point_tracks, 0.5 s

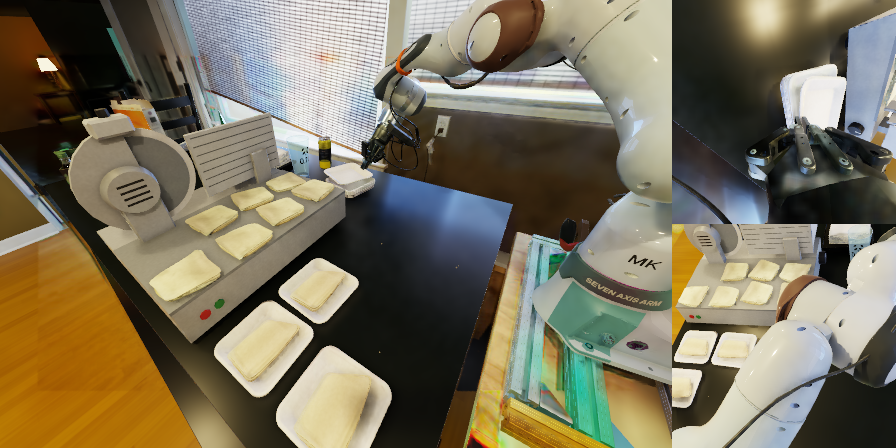R 115 -231 979, -46 84 28, -74 -19 -65, 7. Camera 473, -4 -80 -59
0: (380.0, 138.6, 0.945)
1: (366.8, 167.8, 0.987)
2: (362.3, 165.5, 0.970)

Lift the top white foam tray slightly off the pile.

0: (390.7, 141.3, 0.874)
1: (373.8, 170.2, 0.936)
2: (368.3, 167.0, 0.926)
